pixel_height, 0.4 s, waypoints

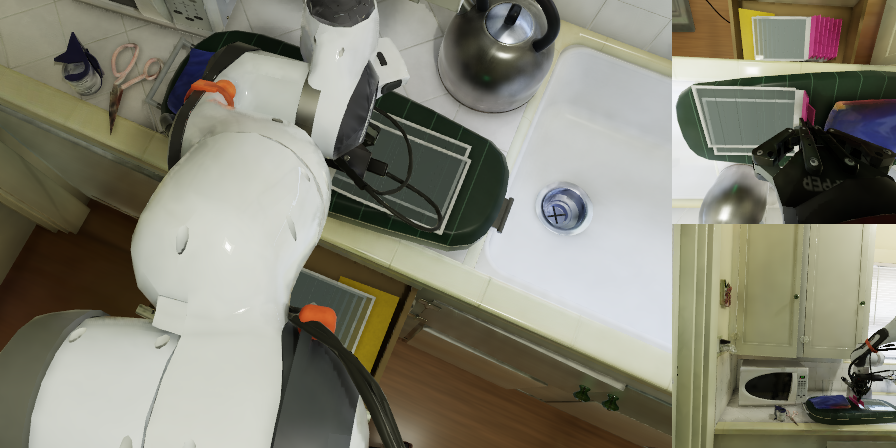R -2 879 384, -2 100 -2, -92 -1 38, 4. Camera 997, 0 96 28, 100 0 0

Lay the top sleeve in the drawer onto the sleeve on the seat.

R338136107502501498496
